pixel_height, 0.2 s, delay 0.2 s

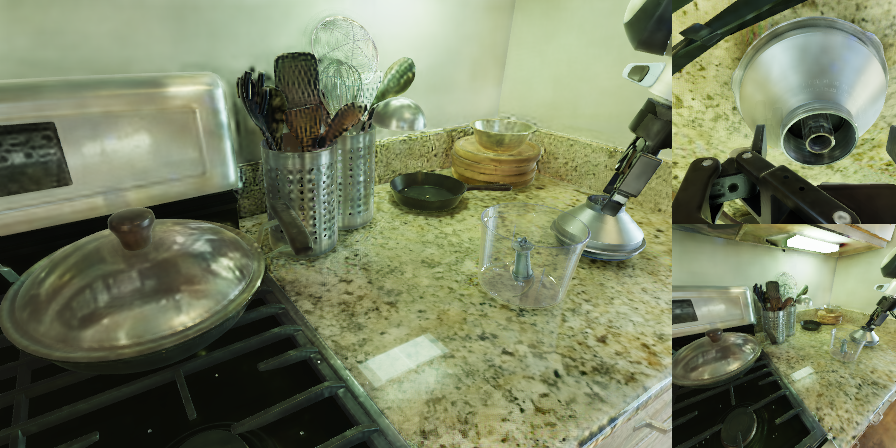R 432 282 618, -24 96 13, -52 -1 -85, 87. Camera 366, -1 45 89, 100 1 0

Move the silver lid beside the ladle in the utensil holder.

R606203082502501499501
